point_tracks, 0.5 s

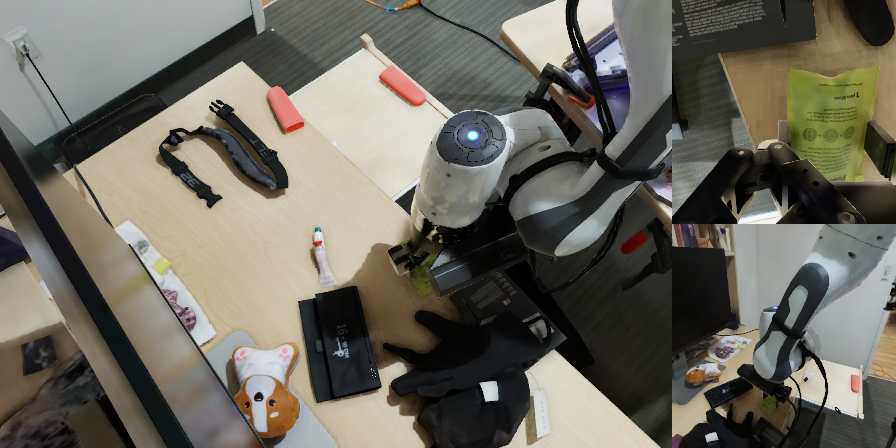R 145 64 854, 0 46 89, -90 38 -20, 56. Camera 832, 0 -45 -89
0: (436.8, 230.2, 0.747)
1: (444.2, 253.9, 0.861)
2: (404.0, 272.2, 0.847)

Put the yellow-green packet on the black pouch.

0: (399.7, 256.5, 0.694)
1: (402.7, 283.4, 0.803)
2: (381.2, 290.7, 0.798)
